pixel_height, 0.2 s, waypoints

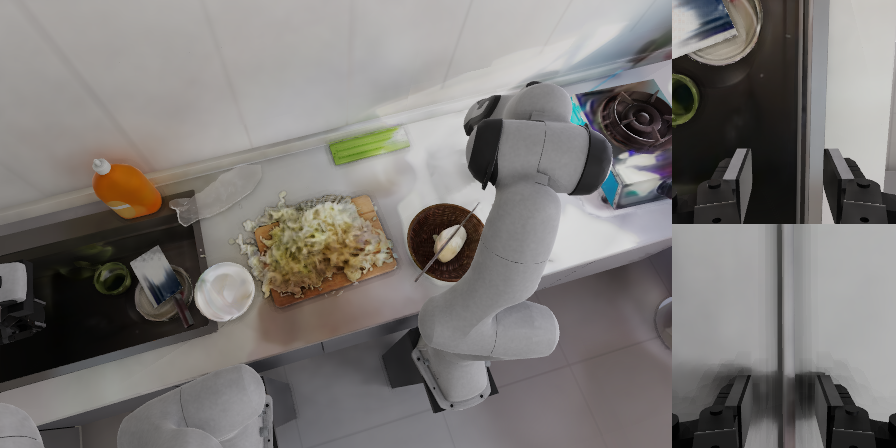R 490 1157 682, 0 100 -1, 97 0 24, 32. L -595 852 155, 0 100 0, 28 0 -96, 36. Camera 1372, 0 93 38, 100 0 0

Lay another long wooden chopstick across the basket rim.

R494161217500501500501 L035315521500500499501
